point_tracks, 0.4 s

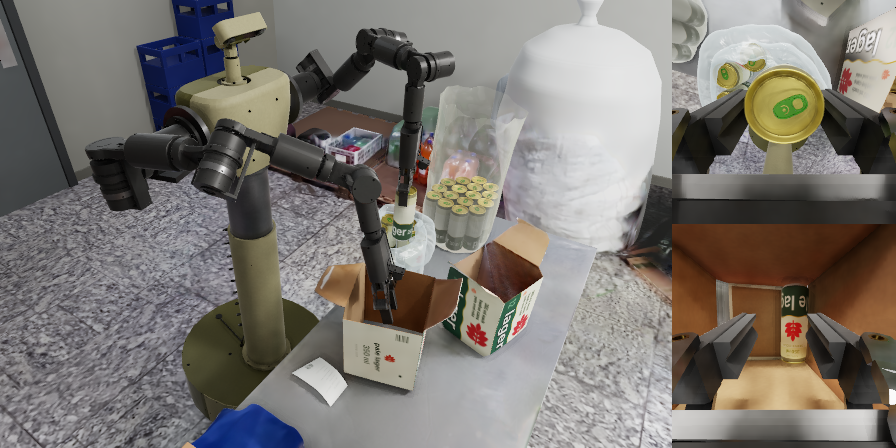R 128 209 1113, 23 91 36, -29 41 -86, 44. L 187 -75 1266, 1 82 57, -28 55 -79, 55. Camera 982, 0 -83 -56
0: (380.1, 267.9, 1.070)
1: (392.3, 304.4, 1.140)
2: (387.2, 319.8, 1.085)
10: (408.8, 155.9, 1.198)
11: (402.9, 203.2, 1.236)
12: (407.3, 189.4, 1.295)

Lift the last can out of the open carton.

0: (380.0, 276.2, 1.085)
1: (391.9, 312.8, 1.153)
2: (386.7, 328.2, 1.095)
10: (408.8, 155.9, 1.197)
11: (403.4, 201.8, 1.242)
12: (406.9, 190.6, 1.290)
